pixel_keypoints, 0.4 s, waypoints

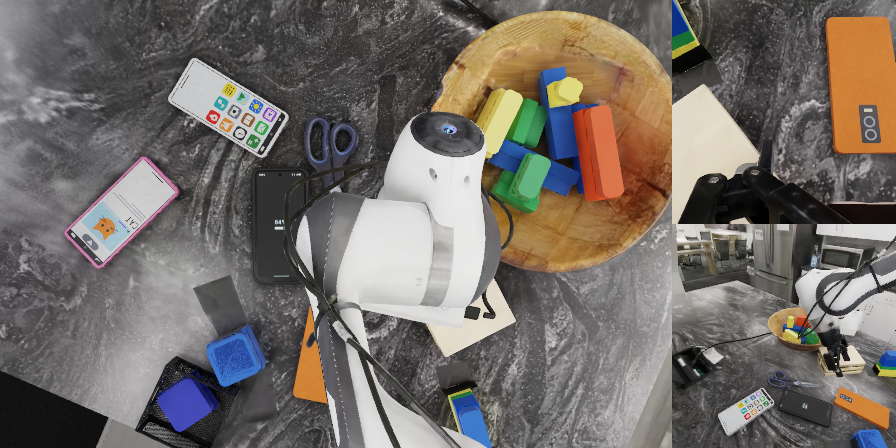R 60 102 884, -12 55 83, -98 -21 0, 88. Camera 972, 0 1 -100

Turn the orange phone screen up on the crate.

R510581569535672547457649546
